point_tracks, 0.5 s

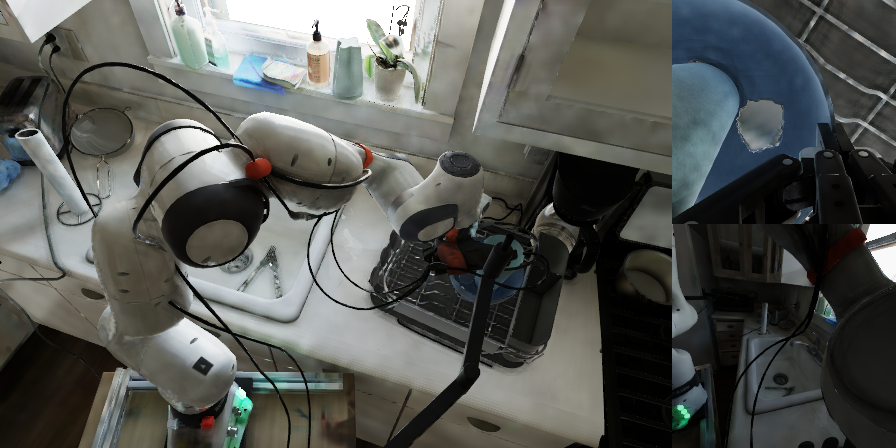R 263 103 1003, 16 60 79, -98 15 9, 3. Camera 1014, 0 -61 -79
0: (453.3, 239.3, 0.909)
1: (455.8, 268.4, 1.002)
2: (445.6, 269.8, 1.004)

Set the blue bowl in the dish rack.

0: (458.4, 244.2, 0.921)
1: (459.7, 272.6, 1.014)
2: (451.0, 273.8, 1.016)
